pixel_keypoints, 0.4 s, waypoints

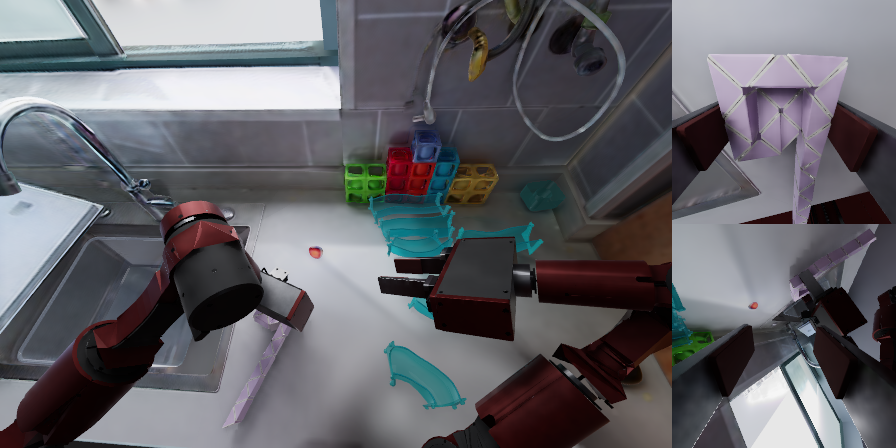R 88 74 407, -81 7 58, -53 35 -78, 51. L -106 158 511, 10 53 84, 90 32 -31, 66. Camera 542, -6 -54 -84

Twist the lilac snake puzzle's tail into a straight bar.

R650585505567563500551596509 L423601520461645520427620513
